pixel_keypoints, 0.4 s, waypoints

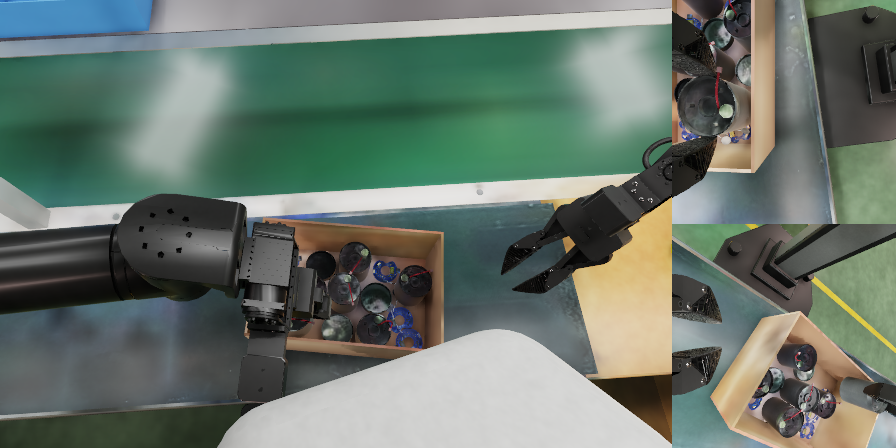R 271 82 686, -53 57 63, -48 -81 33, 23. L -66 134 690, 0 36 93, -100 -9 4, 59. Camera 861, 0 -38 -93

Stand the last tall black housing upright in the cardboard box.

R744515500684596501669565499 L453619574438638562482645562
